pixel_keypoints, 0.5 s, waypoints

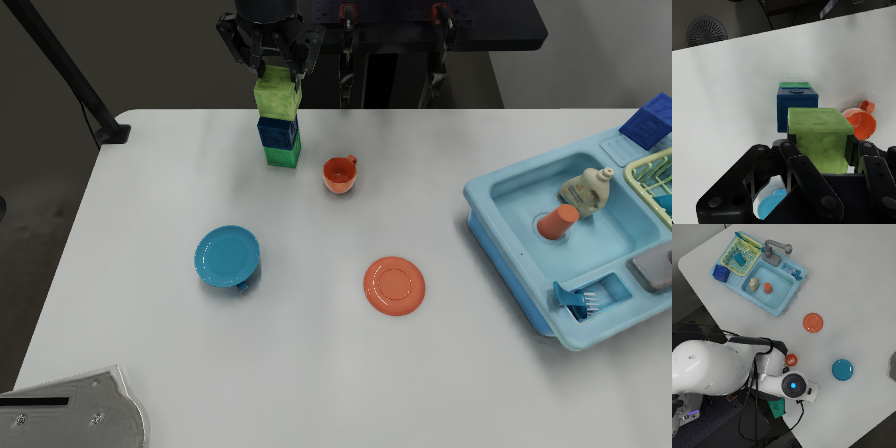R -84 -211 539, -1 45 89, 98 17 -8, 46. Camera 558, 0 -46 -89

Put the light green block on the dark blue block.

R424179547431292534447295540
